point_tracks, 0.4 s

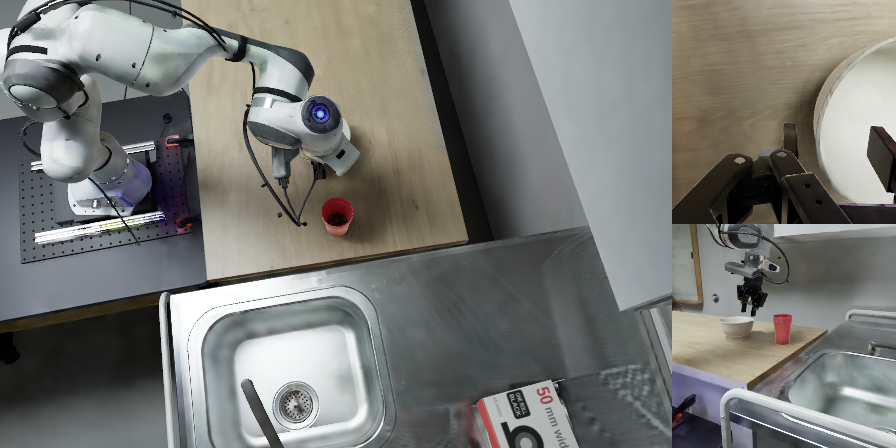R -44 -159 1342, -4 10 99, -6 -99 9, 49. Camera 1342, 0 -31 -95
0: (318.4, 145.3, 1.223)
1: (318.5, 171.4, 1.339)
2: (316.9, 143.1, 1.346)

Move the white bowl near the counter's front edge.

0: (321.0, 149.9, 1.228)
1: (322.1, 173.3, 1.346)
2: (320.9, 144.7, 1.350)
